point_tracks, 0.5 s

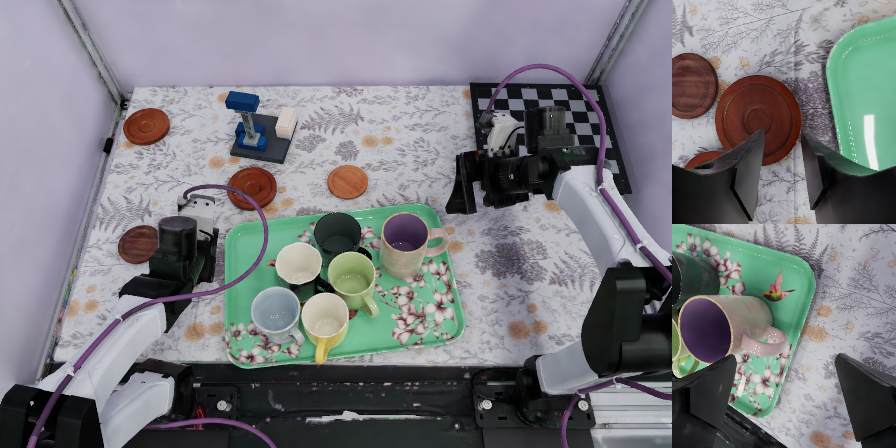R 240 -42 932, -49 1 87, 86 -18 48, 89. L -269 62 987, -7 -32 94, 98 16 13, 32. Camera 948, -3 -51 -86
0: (522.4, 196.7, 0.828)
1: (446.3, 205.6, 0.906)
2: (490.4, 196.1, 0.959)
10: (182.5, 283.8, 0.874)
11: (209.1, 258.6, 0.990)
12: (181.6, 254.5, 0.983)

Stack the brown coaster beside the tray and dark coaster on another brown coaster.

0: (522.5, 196.6, 0.828)
1: (446.4, 205.5, 0.906)
2: (490.5, 196.0, 0.958)
10: (183.8, 289.7, 0.869)
11: (210.1, 264.3, 0.987)
12: (182.3, 260.3, 0.979)
